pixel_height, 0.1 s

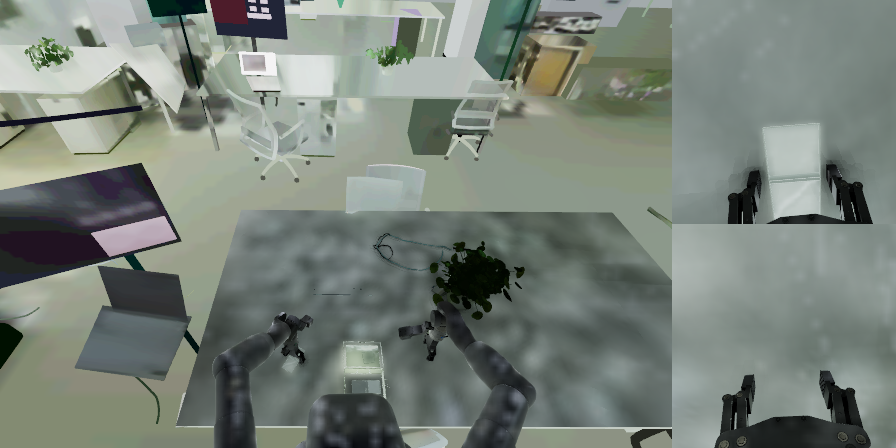R 399 1280 552, 0 100 0, 1 0 100, 62. L -146 1346 546, 0 100 1, 89 0 -45, 63. Camera 1358, 2 71 70, 100 -2 0

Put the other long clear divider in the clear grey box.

R427350078500500500501 L294357012500500500498
